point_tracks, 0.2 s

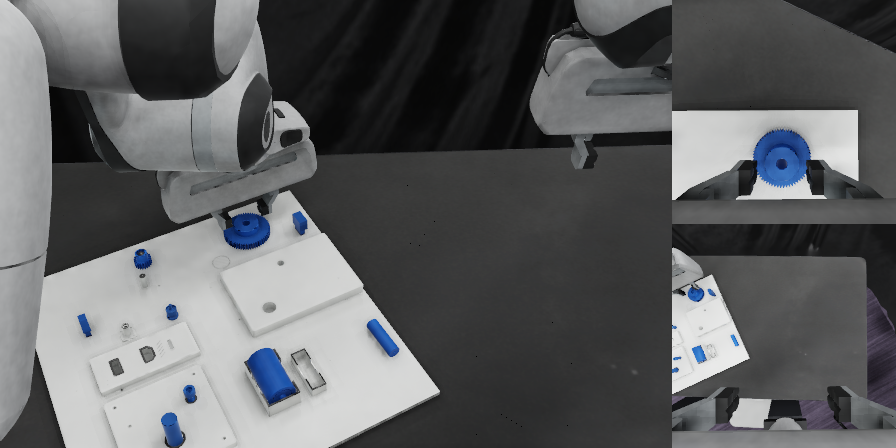R 258 -61 621, -2 69 72, 100 -4 6, 78. L -121 -15 961, 0 71 70, 88 -33 34, 43. Camera 706, 0 -71 -70
0: (688.3, 29.1, 0.535)
1: (581.2, 155.1, 0.618)
2: (691.7, 151.2, 0.625)
10: (236.2, 141.1, 0.877)
11: (266.4, 205.3, 0.971)
12: (222.6, 220.9, 0.950)

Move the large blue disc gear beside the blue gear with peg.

0: (688.3, 29.1, 0.535)
1: (581.0, 155.1, 0.618)
2: (691.9, 151.2, 0.625)
10: (236.1, 146.3, 0.882)
11: (266.1, 209.6, 0.977)
12: (222.4, 225.2, 0.955)
